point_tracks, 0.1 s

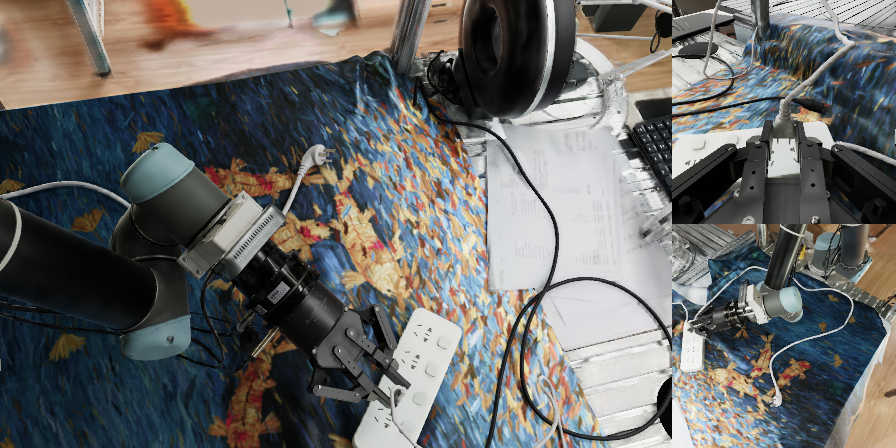R 67 201 720, 72 68 15, -58 70 -41, 24. Camera 809, 8 -45 -89
0: (319.9, 325.5, 0.702)
1: (401.3, 375.5, 0.729)
2: (381.6, 405.5, 0.711)

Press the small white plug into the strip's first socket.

0: (307.4, 358.7, 0.703)
1: (389.7, 403.3, 0.731)
2: (382.8, 418.5, 0.723)
